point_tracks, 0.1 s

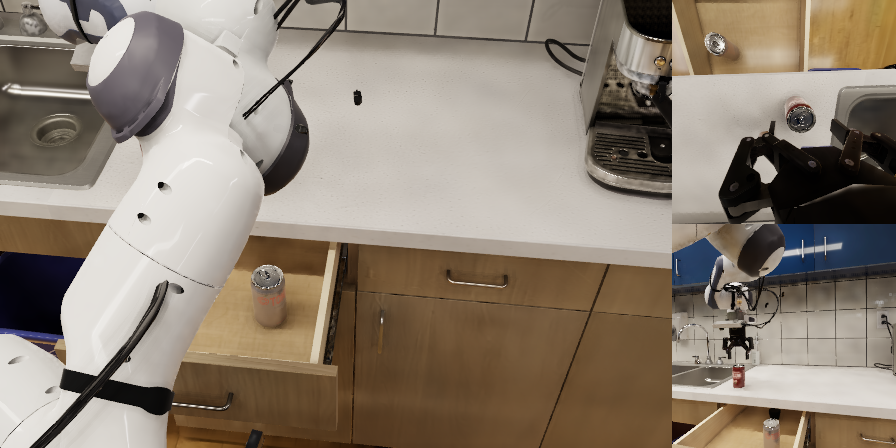R -305 -174 1235, 1 73 69, -99 -7 9, 87. Camera 1062, 0 -71 -70
0: (138.1, 55.4, 1.153)
1: (183.4, 121.2, 1.230)
2: (120.9, 117.3, 1.240)

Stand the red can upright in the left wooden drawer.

0: (140.5, 71.3, 1.175)
1: (184.5, 134.8, 1.253)
2: (123.0, 130.4, 1.263)
